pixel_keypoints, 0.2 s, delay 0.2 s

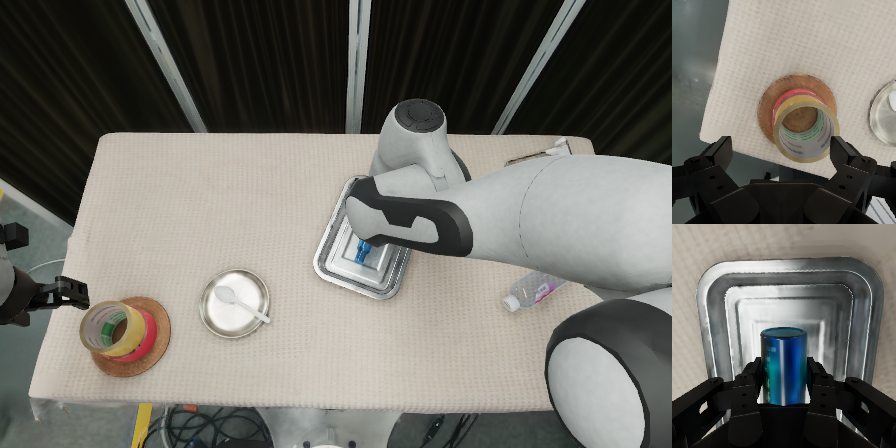R 87 -22 892, -8 39 92, 93 37 -7, 37. L -445 138 678, 1 39 92, 96 -27 11, 85. Camera 873, 0 -39 -92

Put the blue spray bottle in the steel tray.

R552449526538484522546490526 L166603500253617500188643500
